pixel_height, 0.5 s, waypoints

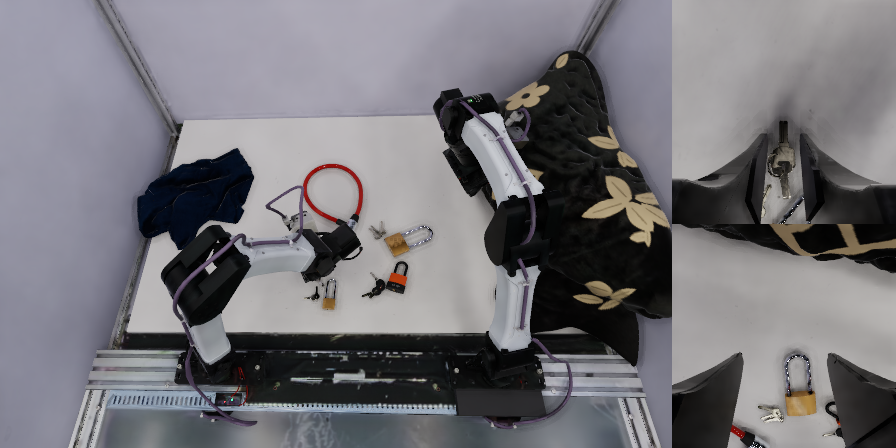R 280 784 566, 49 86 14, 30 -1 -96, 70. L -99 947 418, -26 82 51, 89 1 45, 26. Camera 965, -4 87 50, 100 4 0

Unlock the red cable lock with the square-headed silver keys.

R468179180501500500501 L313268017500500499474
